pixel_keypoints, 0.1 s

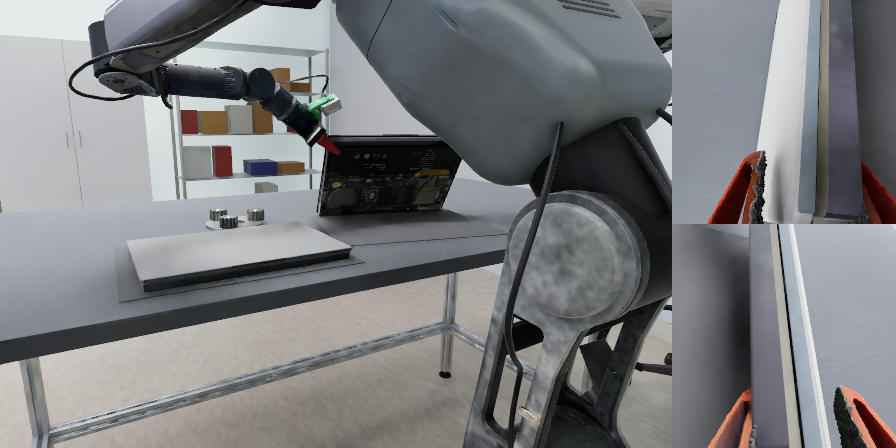R 314 -201 1113, -85 49 19, -14 -55 82, 32. L -8 -179 1037, 68 46 57, 29 54 -79, 31. Camera 254, 0 -97 -23

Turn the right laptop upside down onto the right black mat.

R669341507629384511622374505 L457336506497386510492374504
